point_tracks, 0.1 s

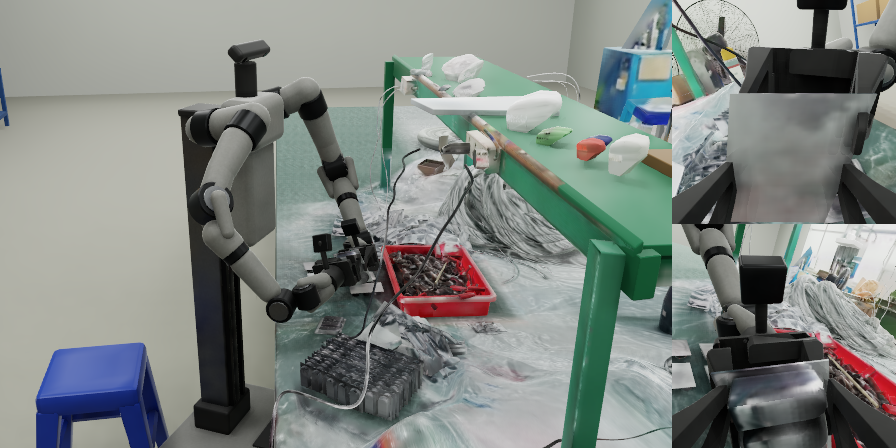R 29 90 1774, 39 -39 84, 87 -15 -47, 59. L 44 115 1789, -19 27 -94, -95 20 25, 60. Camera 840, 0 -94 -34
0: (328.7, 281.3, 1.673)
1: (334.0, 261.6, 1.792)
2: (361.4, 257.6, 1.755)
10: (360.8, 254.5, 1.903)
11: (338.3, 272.2, 1.799)
12: (368.4, 266.3, 1.779)

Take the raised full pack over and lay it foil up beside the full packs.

0: (328.7, 281.3, 1.673)
1: (334.5, 261.5, 1.792)
2: (360.9, 257.7, 1.756)
10: (360.8, 254.5, 1.903)
11: (339.4, 271.9, 1.799)
12: (367.4, 266.4, 1.780)
